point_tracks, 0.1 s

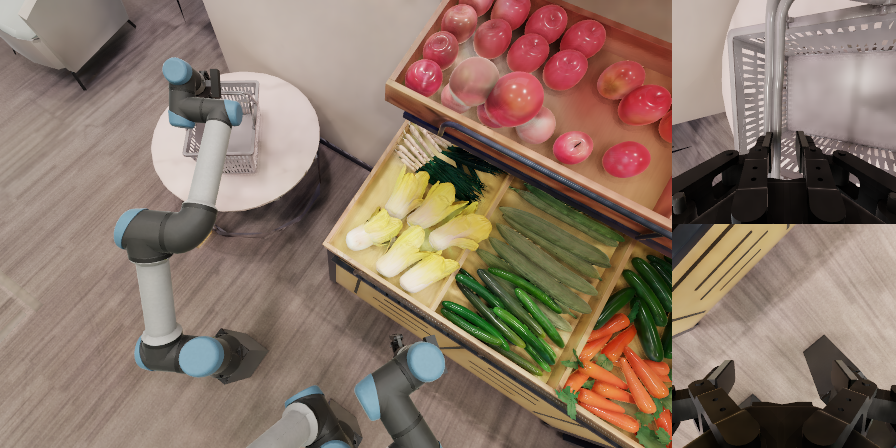R 179 395 931, -3 40 92, 25 89 -38, 85. L -474 -494 1246, -1 -15 99, 2 99 15, 20. Camera 1298, 0 -37 -93
0: (408.1, 361.8, 0.821)
1: (392.8, 343.3, 0.951)
2: (404.5, 382.0, 0.911)
10: (199.2, 86.2, 1.127)
11: (212.2, 100.1, 1.249)
12: (211.4, 89.3, 1.243)

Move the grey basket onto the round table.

10: (199.5, 86.7, 1.130)
11: (212.2, 98.0, 1.250)
12: (211.8, 92.5, 1.247)
